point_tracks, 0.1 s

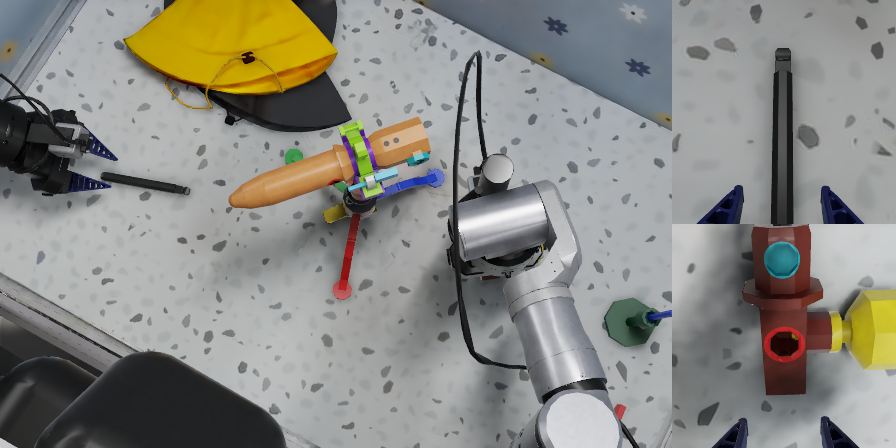R 225 62 1248, 8 17 98, 99 -15 -6, 38. L -340 -78 1296, 70 25 67, -18 97 -17, 41. Camera 1317, 0 -18 -98
0: (500.8, 255.6, 1.130)
1: (472.0, 270.0, 1.249)
2: (512.4, 264.0, 1.246)
10: (33.8, 146.4, 1.216)
11: (103.7, 191.1, 1.291)
12: (113.0, 152.1, 1.302)

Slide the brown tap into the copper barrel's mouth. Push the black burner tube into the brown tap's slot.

0: (499.3, 257.7, 1.153)
1: (471.3, 271.7, 1.272)
2: (510.7, 265.9, 1.269)
10: (47.1, 149.7, 1.236)
11: (116.8, 194.3, 1.306)
12: (126.0, 156.6, 1.318)
